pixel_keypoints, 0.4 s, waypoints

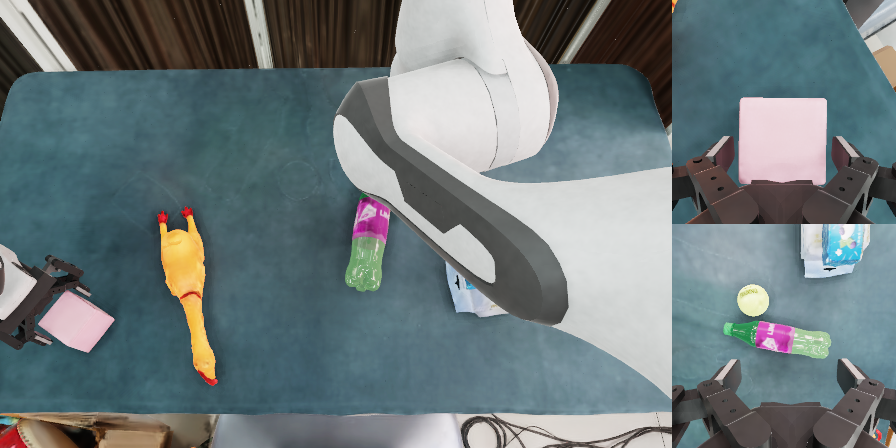R 101 -72 685, 1 39 92, 2 92 -39, 85. L -452 153 826, 23 50 83, -51 79 -34, 85. Camera 875, -1 -40 -92

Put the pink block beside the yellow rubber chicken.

R585348500569373501575476499 L186602519226666526252617509
